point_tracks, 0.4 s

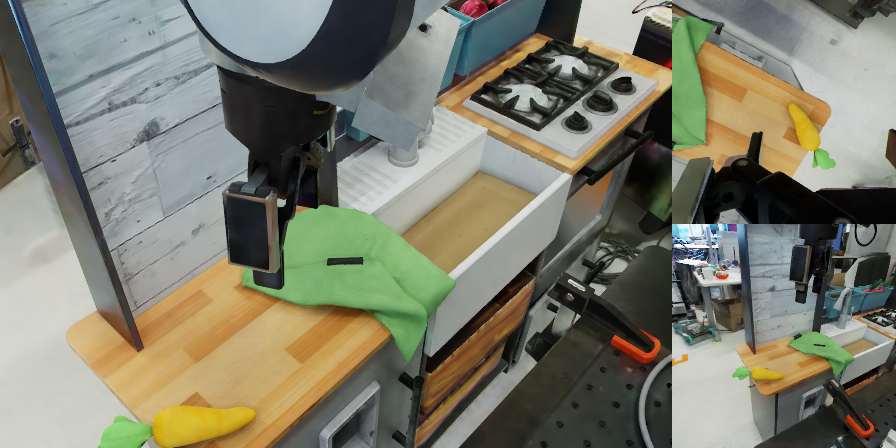R -35 15 520, 1 74 68, -26 65 -71, 85. Camera 664, 0 -73 -69
0: (281.2, 111.9, 0.438)
1: (310.2, 201.2, 0.557)
2: (268.4, 293.3, 0.482)

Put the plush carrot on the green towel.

0: (222.0, 167.1, 0.480)
1: (251.4, 237.1, 0.600)
2: (224.1, 330.1, 0.524)
